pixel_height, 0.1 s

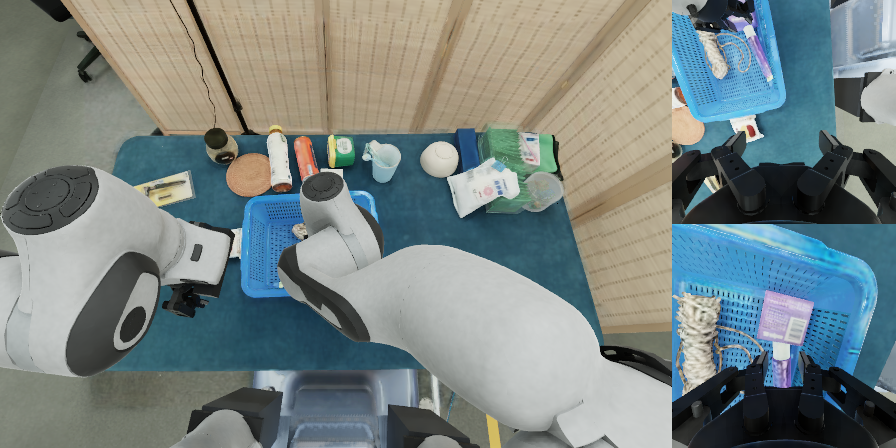R -16 771 192, 3 99 -14, 25 -15 -96, 38. L -233 549 113, -1 100 1, -14 1 -99, 85. Camera 858, -1 93 36, 100 1 0

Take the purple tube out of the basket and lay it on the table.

R333262085500500500501
